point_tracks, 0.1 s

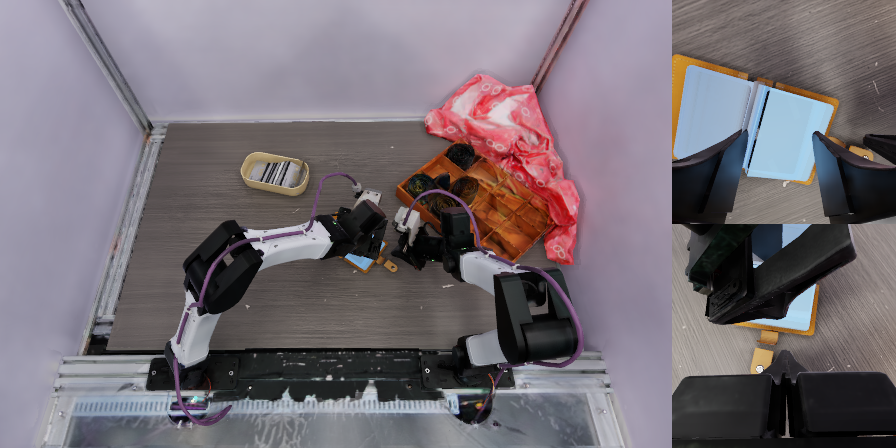R 147 70 1019, -77 -7 64, 44 -79 44, 0. L 64 50 1051, 29 -10 95, 93 27 -25, 68. Camera 966, -2 -49 -87
0: (439.5, 257.9, 0.943)
1: (393.4, 255.4, 1.015)
2: (396.3, 248.8, 1.024)
10: (349.0, 250.8, 0.936)
11: (377.4, 248.2, 1.040)
12: (345.0, 238.5, 1.062)

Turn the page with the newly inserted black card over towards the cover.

0: (439.7, 261.3, 0.939)
1: (393.8, 257.3, 1.014)
2: (397.1, 250.9, 1.022)
10: (349.8, 250.1, 0.932)
11: (378.2, 247.9, 1.036)
12: (345.6, 238.2, 1.058)
